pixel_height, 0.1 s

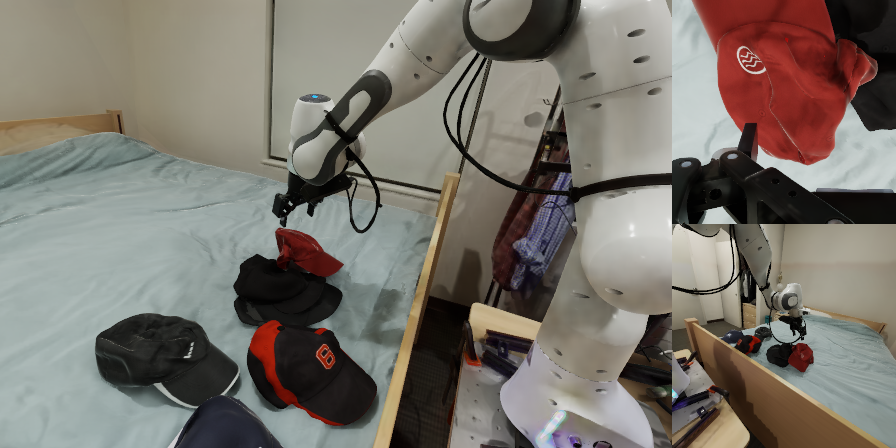R -74 391 860, -10 96 26, -73 11 -67, 88. Camera 570, 4 41 91, 100 -9 0

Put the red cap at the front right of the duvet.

R293224156499507500501
